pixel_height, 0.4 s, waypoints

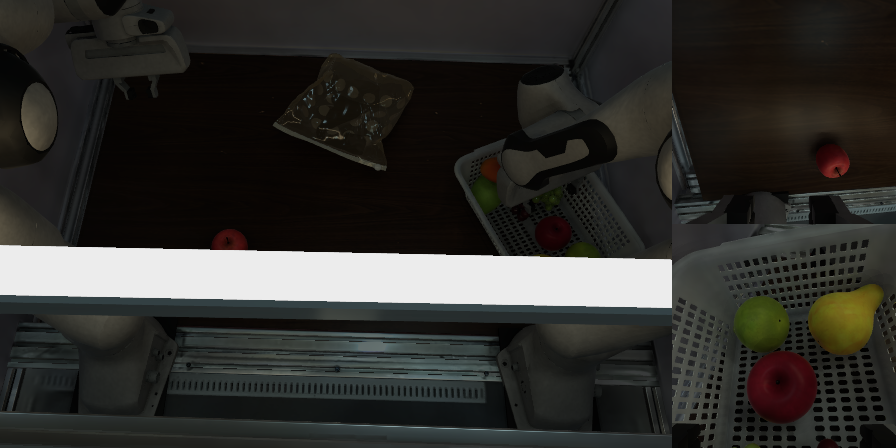R 443 1015 574, 31 90 -32, -91 19 -36, 77. L -338 877 708, 11 88 -46, 99 -12 1, 27. Camera 1150, 2 89 45, 100 -2 0

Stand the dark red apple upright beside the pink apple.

R553229057501517493501 L141092273500500500501
